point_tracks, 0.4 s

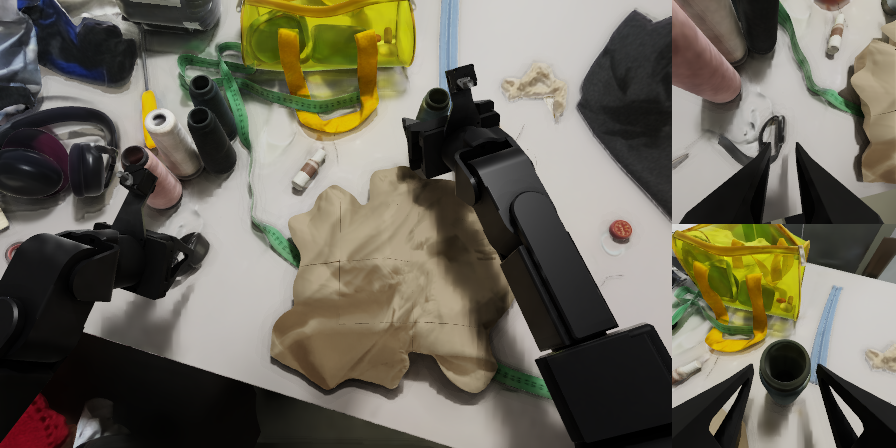R 134 -149 656, -27 -58 77, 95 -31 10, 72. L -205 37 604, 32 -4 95, 92 23 -31, 28. Camera 632, -1 -36 -93
0: (474.3, 158.3, 0.564)
1: (401.0, 127.2, 0.651)
2: (461.8, 108.3, 0.661)
10: (103.3, 263.6, 0.490)
11: (192.4, 257.4, 0.596)
12: (162.1, 248.1, 0.611)

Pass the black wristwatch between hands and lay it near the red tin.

0: (474.4, 158.2, 0.564)
1: (400.4, 127.3, 0.651)
2: (462.5, 108.1, 0.661)
10: (114.0, 260.1, 0.507)
11: (199.8, 254.6, 0.612)
12: (170.6, 244.8, 0.627)
